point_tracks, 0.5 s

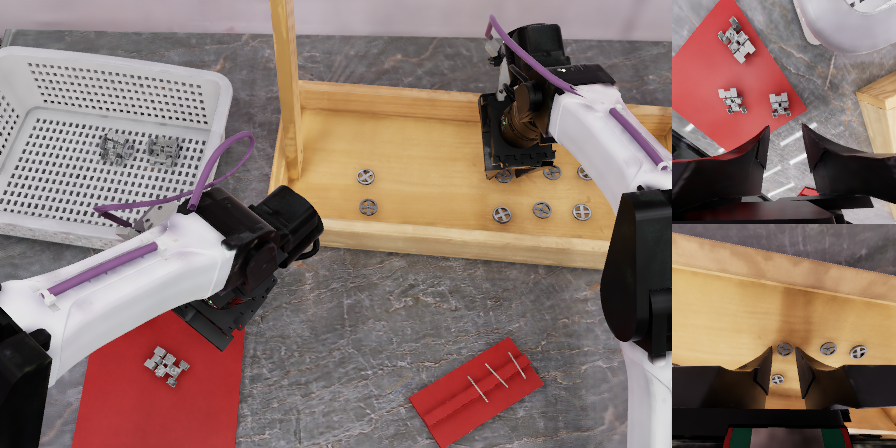R 234 -80 973, -2 9 100, 100 -7 3, 36. L -130 106 834, -37 22 90, 56 -73 40, 49. Camera 841, 0 -47 -88
0: (529.8, 149.6, 0.853)
1: (484.2, 167.6, 0.972)
2: (524.0, 164.8, 0.973)
10: (253.1, 301.6, 0.726)
11: (244.4, 291.0, 0.848)
12: (208.6, 336.2, 0.820)

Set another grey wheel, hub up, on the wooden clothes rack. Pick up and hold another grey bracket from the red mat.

0: (529.7, 148.6, 0.853)
1: (483.9, 166.5, 0.971)
2: (524.2, 163.7, 0.973)
10: (251.5, 306.3, 0.737)
11: (238.1, 294.7, 0.858)
12: (204.7, 340.5, 0.830)
